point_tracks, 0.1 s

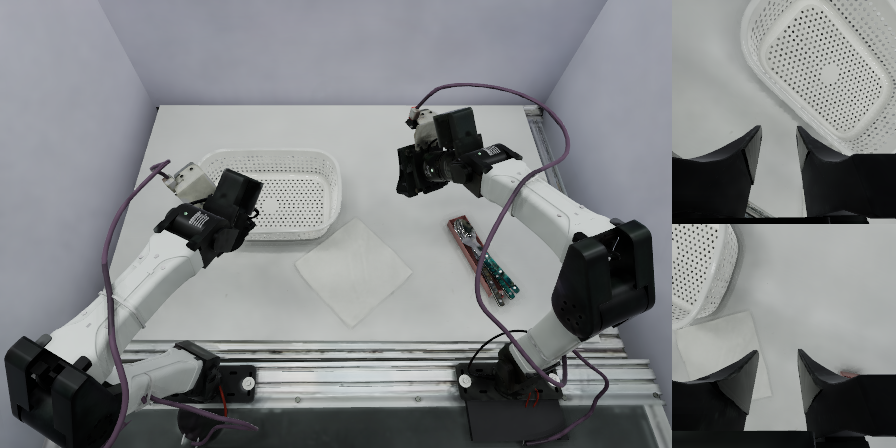R 159 -89 861, -42 -10 90, 87 -32 37, 43. L -218 10 788, -37 -16 92, 73 -67 17, 39. Camera 856, 0 -50 -87
0: (444.8, 184.1, 0.753)
1: (396.6, 187.7, 0.849)
2: (419.5, 179.7, 0.873)
10: (235.9, 241.3, 0.679)
11: (239.3, 219.4, 0.794)
12: (216.5, 239.1, 0.783)

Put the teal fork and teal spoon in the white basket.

0: (461.6, 200.1, 0.753)
1: (412.8, 203.1, 0.852)
2: (433.9, 194.6, 0.873)
10: (244.4, 250.6, 0.672)
11: (248.3, 228.2, 0.788)
12: (223.9, 245.2, 0.776)
